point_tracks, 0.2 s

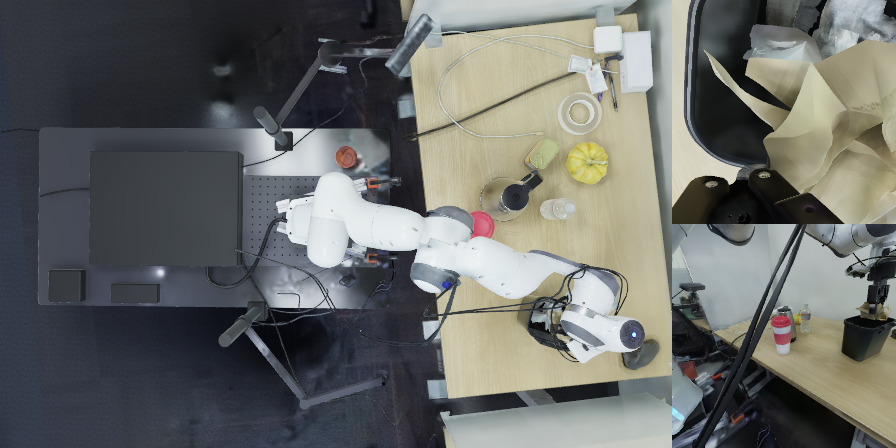R 665 307 1780, -8 13 99, 99 11 7, 69. Camera 1997, -2 0 -100
0: (586.1, 331.9, 1.661)
1: (551.0, 328.5, 1.777)
2: (580.7, 331.6, 1.783)

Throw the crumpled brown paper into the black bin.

0: (584.7, 330.6, 1.682)
1: (556.3, 328.0, 1.798)
2: (573.5, 329.8, 1.802)
